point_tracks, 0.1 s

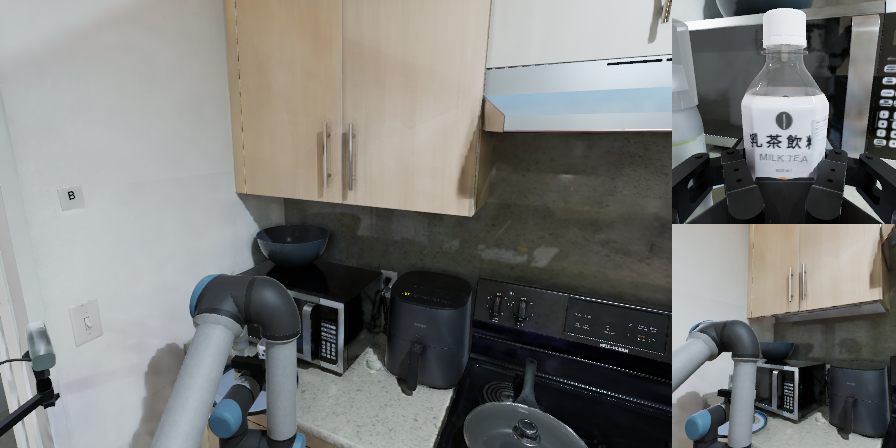R -210 416 1191, 22 -23 95, 98 6 -21, 52. Camera 806, 0 -97 -23
0: (253.2, 379.3, 1.077)
1: (258.7, 354.4, 1.198)
2: (280.3, 357.3, 1.183)

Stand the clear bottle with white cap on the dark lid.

0: (253.3, 380.4, 1.078)
1: (264.7, 356.0, 1.195)
2: (274.4, 357.3, 1.188)
